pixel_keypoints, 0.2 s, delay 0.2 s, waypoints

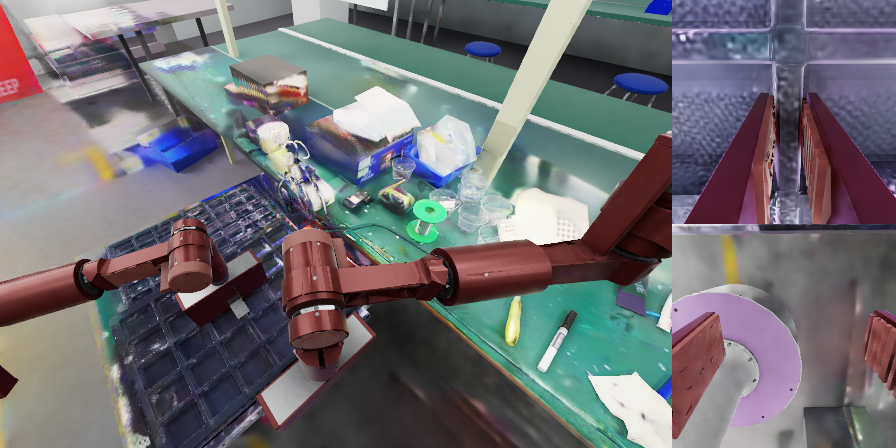R -25 275 468, -3 62 79, 76 -49 42, 64. L -228 208 651, 1 65 76, -76 50 -42, 10. Base. Camera 544, -1 -65 -76

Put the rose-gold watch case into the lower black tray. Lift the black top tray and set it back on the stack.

R486717498465766498505708502 L399614538411650536418642529 B500500500
